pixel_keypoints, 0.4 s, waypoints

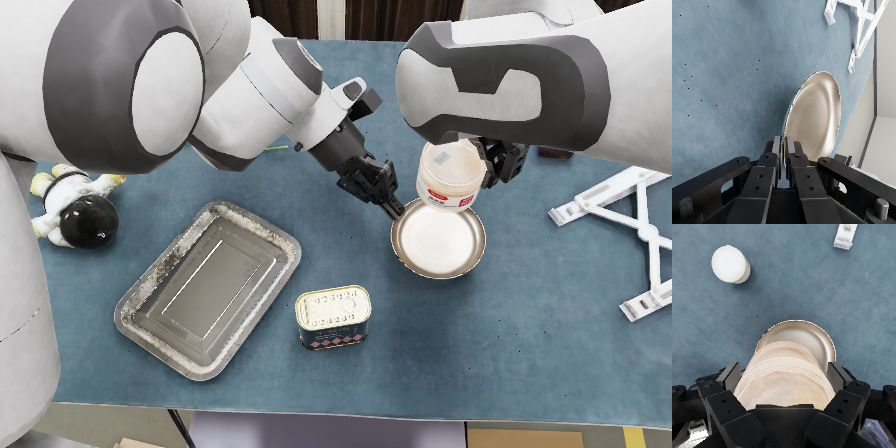R 167 -83 756, 1 49 87, 64 67 -38, 78. L 85 -25 870, 65 69 31, 49 -7 -87, 4. Camera 811, 0 -49 -87

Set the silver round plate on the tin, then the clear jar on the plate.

R646313499611386489643428509 L484371413543467421535469418
